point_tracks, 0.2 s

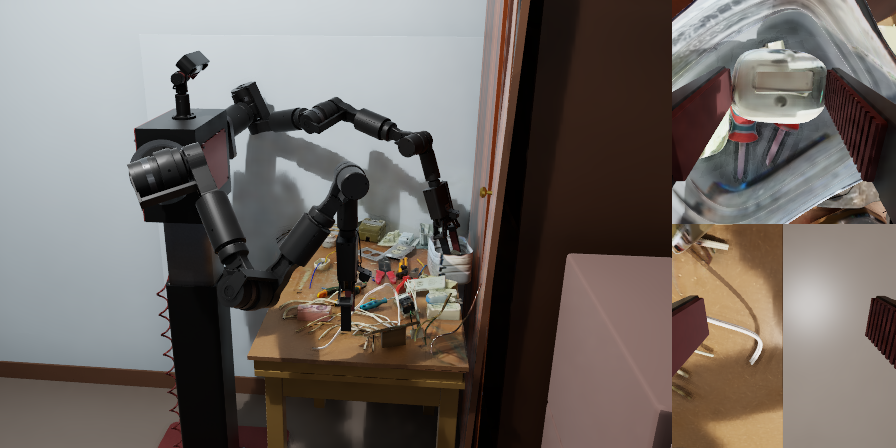R 29 229 1514, 1 94 34, -11 34 -93, 86. L 359 89 1977, 27 95 17, -56 30 -77, 56. Camera 847, 0 -94 -34
0: (347.8, 274.7, 1.473)
1: (350.2, 310.7, 1.563)
2: (346.1, 332.2, 1.464)
10: (442.9, 216.1, 1.957)
11: (447.2, 257.2, 1.947)
12: (457.5, 248.9, 2.006)

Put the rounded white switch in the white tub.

10: (442.3, 219.5, 1.961)
11: (449.4, 258.3, 1.968)
12: (454.3, 254.4, 1.995)
